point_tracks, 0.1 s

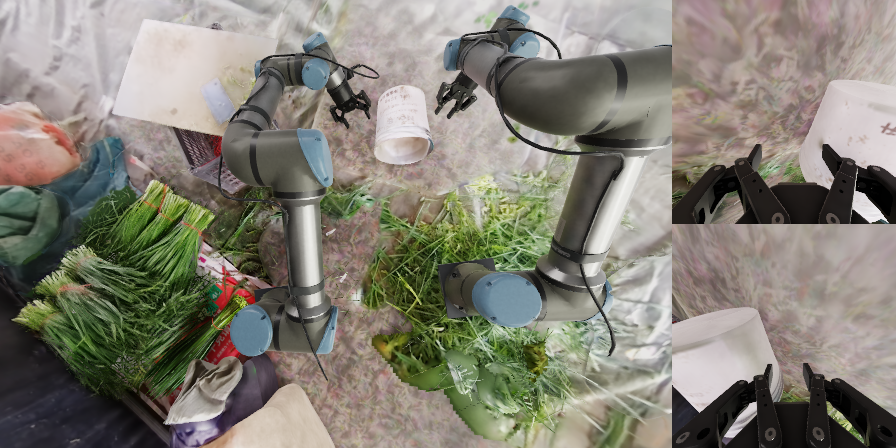R 395 -407 959, -33 54 78, 95 17 28, 50. L 89 -392 1010, 52 52 67, 84 -19 -51, 88. Camera 1049, -13 -12 -99
0: (466.7, 82.1, 0.866)
1: (435.3, 110.6, 0.950)
2: (451.2, 116.2, 0.969)
10: (343.4, 96.4, 0.930)
11: (371.7, 117.2, 0.983)
12: (347.0, 128.0, 1.038)

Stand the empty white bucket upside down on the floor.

0: (464.0, 83.1, 0.873)
1: (433.3, 111.5, 0.957)
2: (449.0, 116.9, 0.976)
10: (345.3, 97.4, 0.936)
11: (373.3, 118.0, 0.989)
12: (348.8, 128.7, 1.044)
